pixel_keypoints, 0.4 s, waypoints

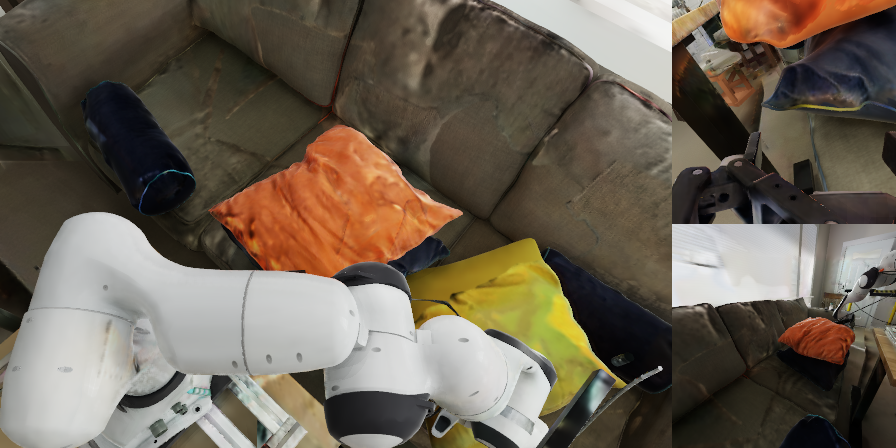R 91 263 998, -81 -40 42, 57 -41 71, 88. Camera 1316, 0 -45 -89

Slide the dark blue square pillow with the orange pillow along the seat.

R581687575530659628563622579
